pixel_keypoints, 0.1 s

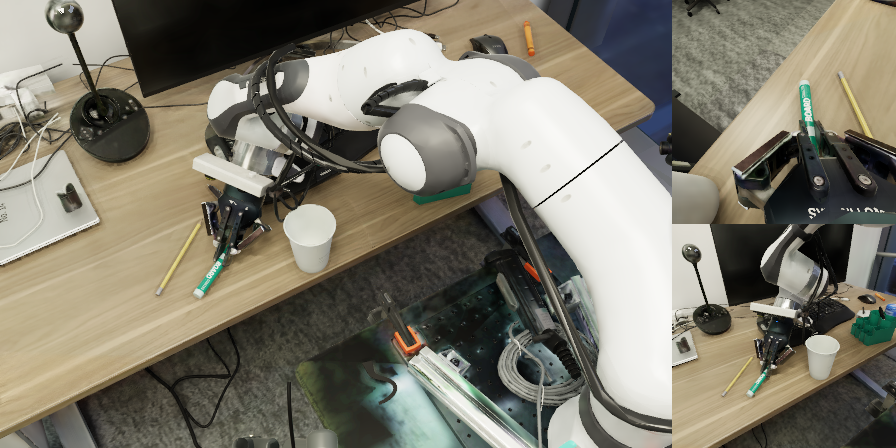R -202 60 1234, -34 92 18, -88 -38 29, 16. Camera 1048, -1 -59 -80

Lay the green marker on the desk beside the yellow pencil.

R409457500401559497375540503
